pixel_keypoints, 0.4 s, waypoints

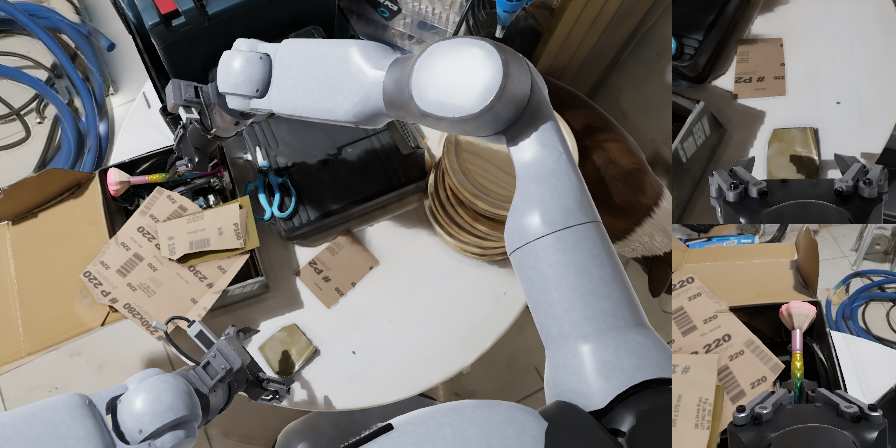R -288 -84 1020, -60 39 70, -24 -92 31, 9. L -95 205 937, 37 -3 93, 67 71 -24, 89. Camera 1021, 0 -33 -94

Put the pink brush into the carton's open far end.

R367385522338443521336427518 L401723500464734499418652501
